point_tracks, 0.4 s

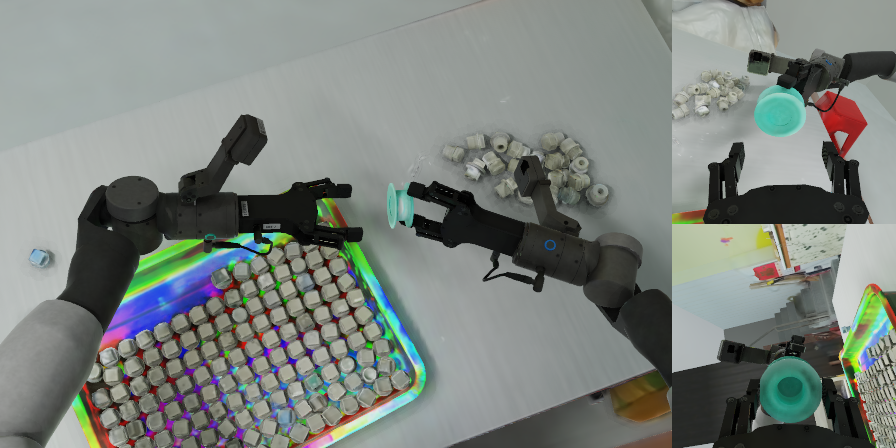R 98 -24 1056, -94 -32 11, -9 55 83, 56. L 16 -15 1045, 98 -2 19, 15 69 -71, 72. Camera 1162, 0 -35 -94
0: (505.5, 235.4, 1.043)
1: (418.7, 187.5, 1.025)
2: (408.9, 222.0, 1.088)
10: (252.4, 213.9, 1.022)
11: (354.8, 238.0, 1.013)
12: (342.9, 187.8, 1.077)

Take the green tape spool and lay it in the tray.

0: (495.4, 239.5, 1.041)
1: (406.2, 200.6, 1.037)
2: (401.2, 216.8, 1.066)
10: (258.8, 214.4, 1.023)
11: (361.4, 237.5, 1.010)
12: (349.6, 187.4, 1.076)
